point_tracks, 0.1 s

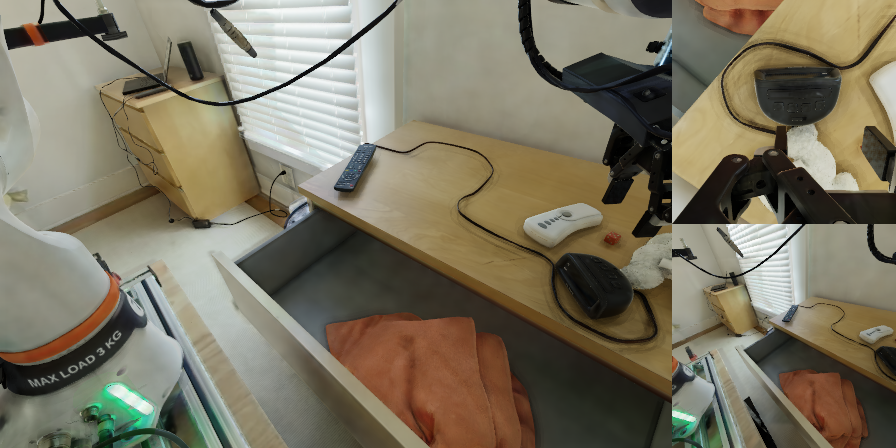R 361 -13 403, 12 75 65, 4 -66 75, 56. Camera 422, -12 -77 -62
0: (684.5, 120.6, 0.325)
1: (649.1, 234.5, 0.374)
2: (610.3, 195.2, 0.431)

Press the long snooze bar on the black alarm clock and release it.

0: (680.4, 121.1, 0.322)
1: (656.8, 246.0, 0.357)
2: (600.9, 192.7, 0.438)
